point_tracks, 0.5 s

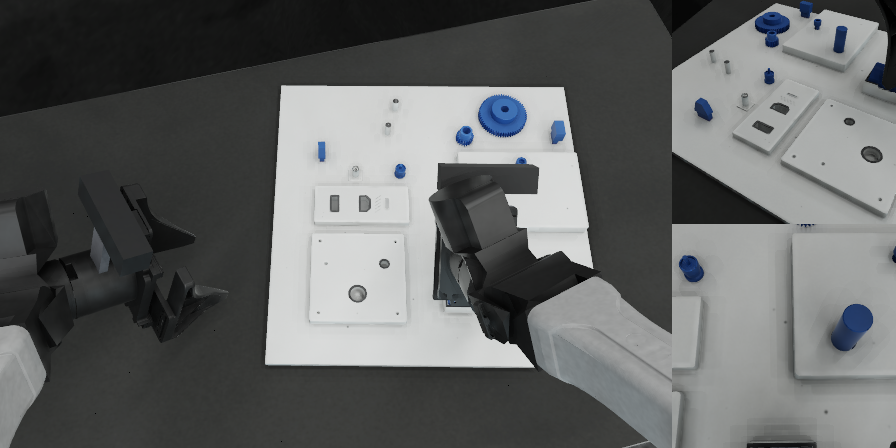R 143 60 778, 2 -21 98, 100 1 -1, 29. L -144 48 726, 78 -25 57, 53 76 -38, 73. Camera 763, -1 -44 -90
0: (481.7, 312.5, 0.661)
1: (439.9, 276.3, 0.778)
2: (483.1, 276.9, 0.777)
10: (88.9, 305.6, 0.657)
11: (220.7, 304.7, 0.708)
12: (181.2, 235.7, 0.743)

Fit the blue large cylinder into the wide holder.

0: (483.4, 310.3, 0.654)
1: (431.2, 271.0, 0.771)
2: (492.3, 272.2, 0.770)
10: (89.0, 305.6, 0.657)
11: (220.8, 304.9, 0.708)
12: (181.3, 235.8, 0.744)
